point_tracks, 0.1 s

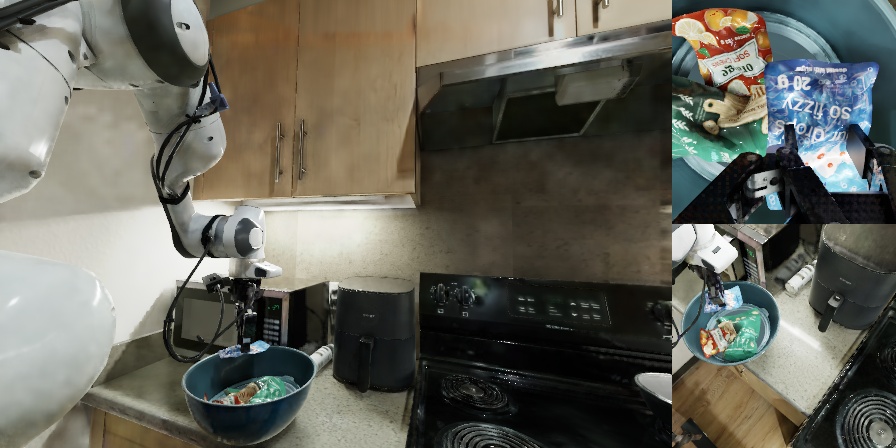R -234 304 681, -2 100 -8, -51 6 86, 42. Camera 428, 3 -100 7
0: (245.8, 296.1, 0.691)
1: (246.1, 348.7, 0.655)
2: (240.9, 340.6, 0.708)

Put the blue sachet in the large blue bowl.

0: (246.4, 304.0, 0.689)
1: (244.5, 354.1, 0.670)
2: (242.7, 351.1, 0.689)
